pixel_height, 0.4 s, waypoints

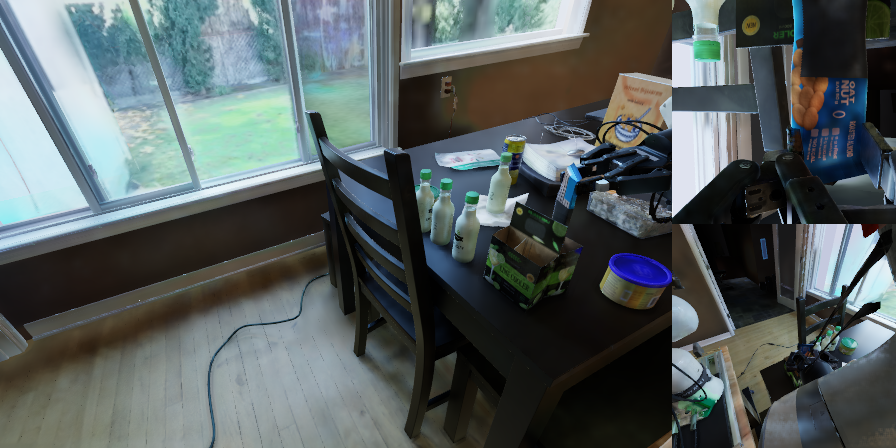R 373 263 485, -96 29 2, -3 -1 -100, 38. Camera 494, -4 54 84, 100 8 0

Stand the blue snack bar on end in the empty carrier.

R572192215501500498487
